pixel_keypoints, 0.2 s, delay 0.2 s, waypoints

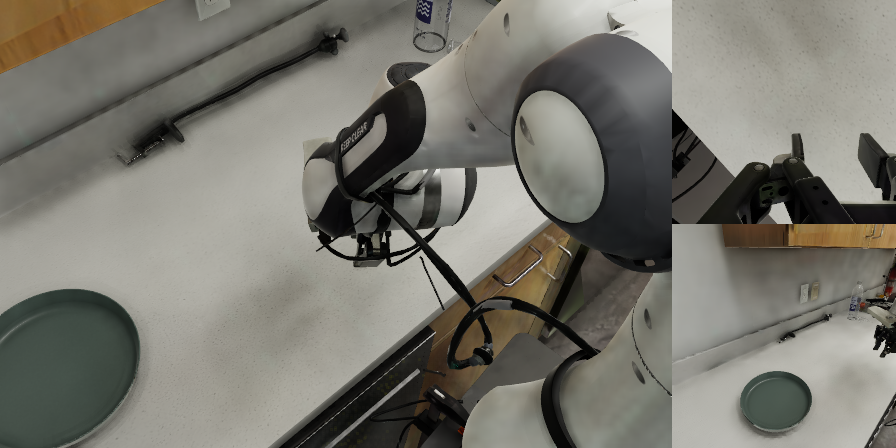R 35 34 1016, -16 56 82, -7 -83 55, 46. Camera 1113, 0 -63 -78

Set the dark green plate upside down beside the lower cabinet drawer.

R520496476513596480501533480
